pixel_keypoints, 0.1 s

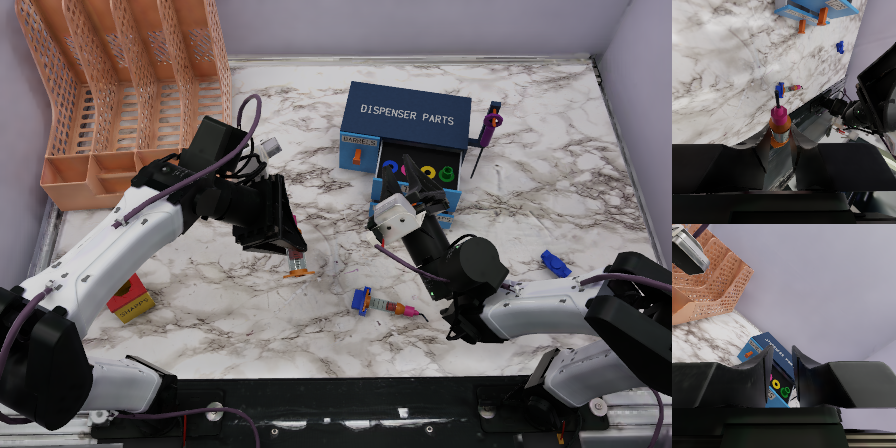R 90 -80 821, -45 -88 14, 75 -46 -47, 31. L -68 27 852, 64 20 74, 77 -23 -60, 28. Camera 917, 1 -50 -87

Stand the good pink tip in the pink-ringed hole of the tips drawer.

R599527492531452483556417474 L392488501465532480457538463
